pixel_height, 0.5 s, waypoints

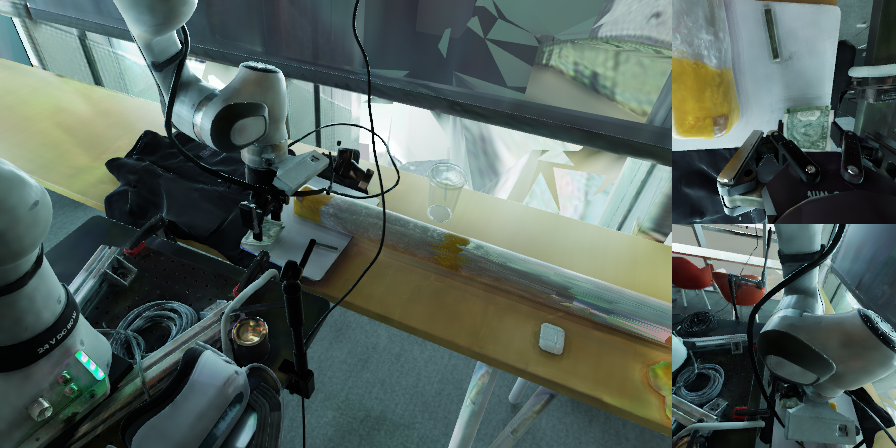R -144 688 743, -5 99 -12, -46 -13 -88, 66. Camera 745, 0 67 74, 100 0 0

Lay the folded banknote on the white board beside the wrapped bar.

R283233046506502498462
